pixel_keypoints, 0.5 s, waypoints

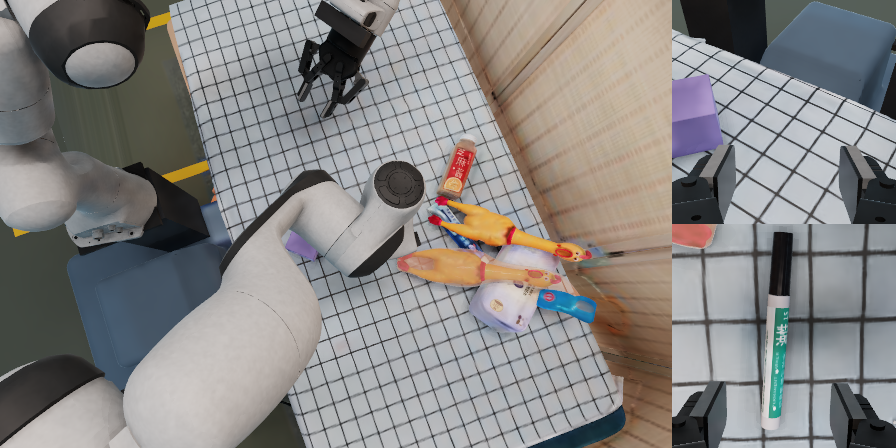R 83 2 834, -1 17 99, -96 28 -5, 47. L -39 -235 740, -51 73 45, -79 -61 10, 46. Camera 936, 1 -16 -99

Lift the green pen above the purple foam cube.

R540485580549494569519506569 L512230500
